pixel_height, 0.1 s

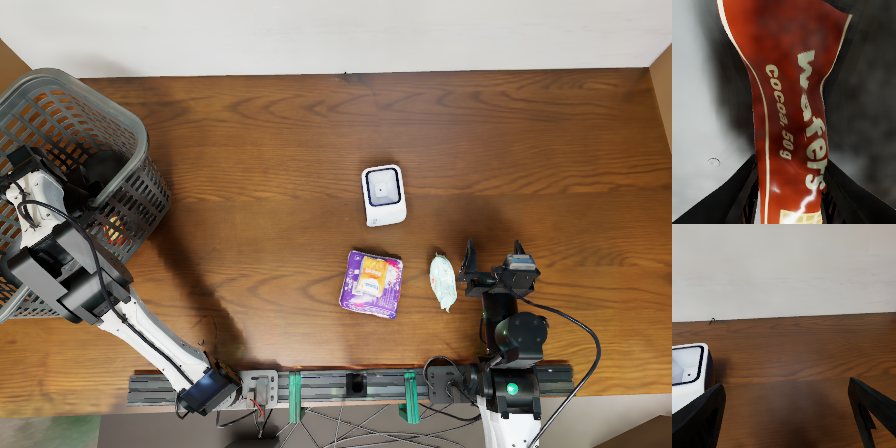R 286 760 210, 4 9 99, 100 -2 -4, 81. L -515 897 318, 3 99 10, 83 -8 55, 36. Camera 944, 0 95 32, 100 0 0

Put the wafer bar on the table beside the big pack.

R493246184500500500499 L091206099505500504498
